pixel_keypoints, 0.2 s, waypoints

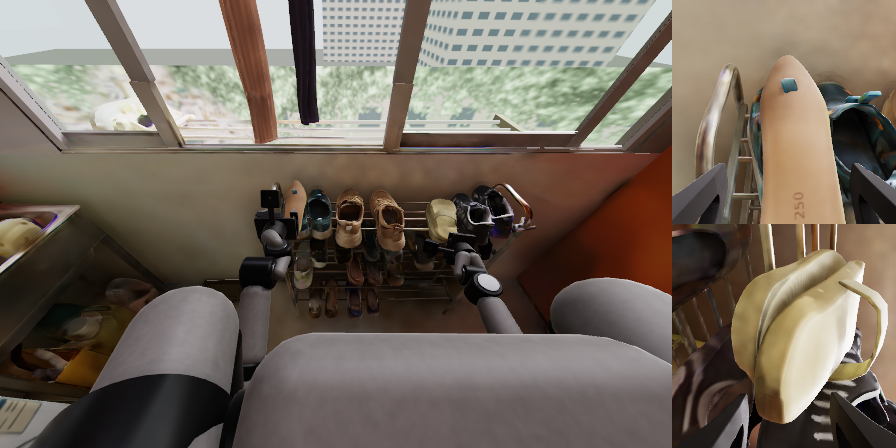R 394 53 737, 17 -32 93, 7 -94 -33, 41. L -155 -35 629, 0 -54 84, 100 1 1, 61. Base. Camera 621, 1 -69 -72

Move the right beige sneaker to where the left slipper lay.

R630551467613540475619511469 L438518500459483500435482500 B500500500
